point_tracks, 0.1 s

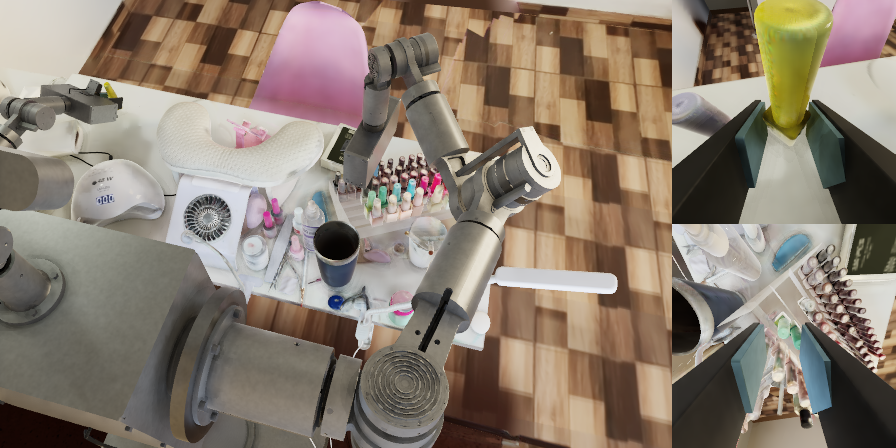R 63 -94 1018, 0 51 86, 42 -78 46, 25. L -575 -316 1338, 34 -27 90, 90 38 -22, 30. Camera 1049, 0 -51 -86
0: (372.4, 135.7, 0.914)
1: (364.0, 184.4, 1.007)
2: (372.8, 167.4, 1.028)
10: (75.1, 104.0, 1.230)
11: (119.8, 104.0, 1.333)
12: (104.3, 97.6, 1.344)

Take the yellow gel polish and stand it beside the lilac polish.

0: (372.6, 135.7, 0.914)
1: (364.7, 184.1, 1.008)
2: (373.1, 167.6, 1.028)
10: (78.4, 109.6, 1.246)
11: (119.1, 108.2, 1.351)
12: (110.4, 104.6, 1.357)
